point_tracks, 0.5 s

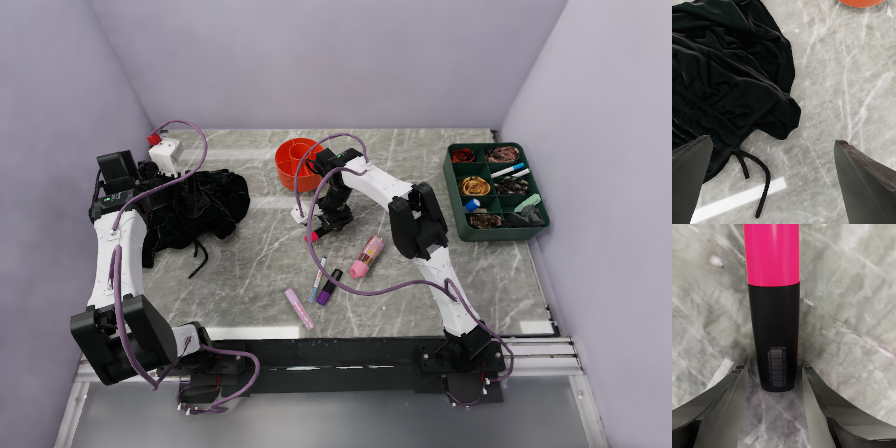R -11 0 1083, -33 66 67, -59 -70 41, 41. L -344 -66 886, 31 -33 89, 94 21 -25, 86. Camera 956, 2 -50 -86
0: (346.6, 194.1, 1.003)
1: (338.3, 231.6, 1.071)
2: (326.0, 216.8, 1.096)
10: (151.0, 211.2, 0.779)
11: (208.7, 200.2, 0.872)
12: (170.2, 191.3, 0.899)

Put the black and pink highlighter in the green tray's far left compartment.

0: (346.7, 189.5, 0.985)
1: (333.9, 222.7, 1.061)
2: (329.7, 217.8, 1.069)
10: (151.0, 211.1, 0.779)
11: (208.8, 200.1, 0.873)
12: (170.3, 191.2, 0.899)
